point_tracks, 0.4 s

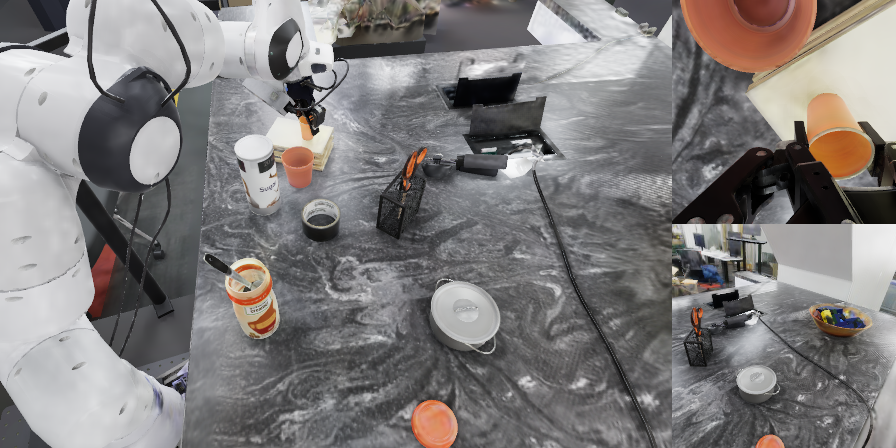R -67 -243 968, 14 52 84, -67 -58 46, 40. Camera 697, 0 -63 -78
0: (298.7, 87.1, 0.867)
1: (317.1, 132.0, 0.954)
2: (301.7, 120.9, 0.982)

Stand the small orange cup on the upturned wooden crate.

0: (301.2, 86.1, 0.872)
1: (320.1, 130.4, 0.959)
2: (304.5, 119.5, 0.987)
